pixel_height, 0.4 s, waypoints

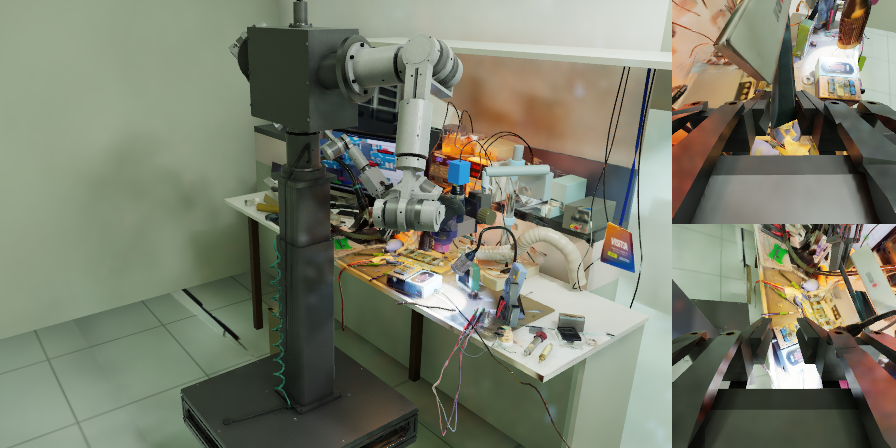R 178 679 1773, -4 71 70, 83 -37 42, 29. L 236 720 2068, 57 72 -39, -57 1 -82, 25. Base. Camera 907, 0 34 94, 100 0 0

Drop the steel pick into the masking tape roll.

R392233228500500500502 L398215187500502500489
